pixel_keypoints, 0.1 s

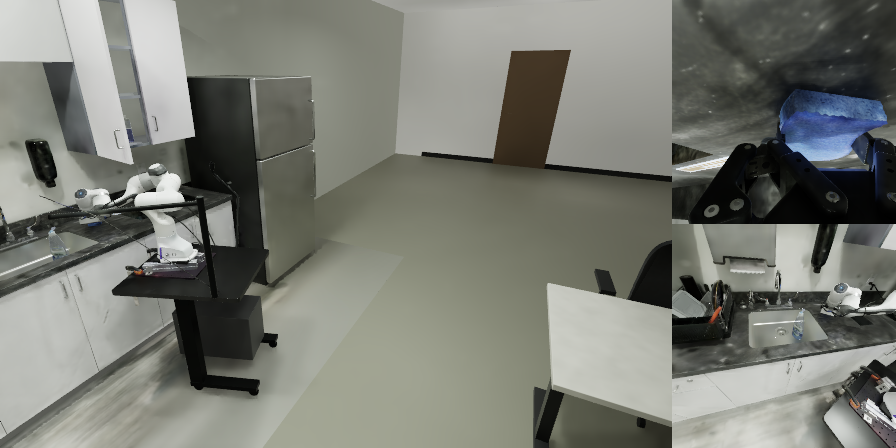R -1624 -15 2487, -28 49 83, -89 19 -41, 66. Camera 972, 0 -92 -39

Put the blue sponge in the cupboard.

R256483501266495500255498503
